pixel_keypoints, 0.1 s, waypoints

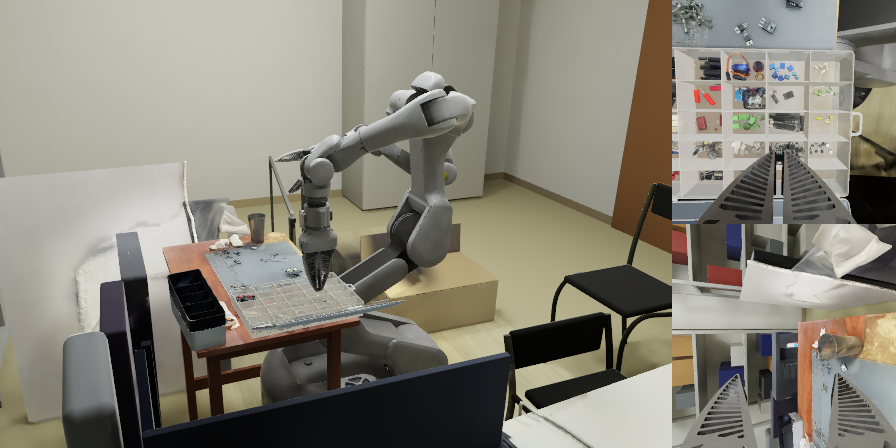R -185 -171 2127, -87 46 -18, 34 82 46, 119. L -51 172 1664, 0 94 34, 92 -13 37, 8. Camera 809, 0 -94 -34

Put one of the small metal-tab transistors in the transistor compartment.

L482549501485607501479609503
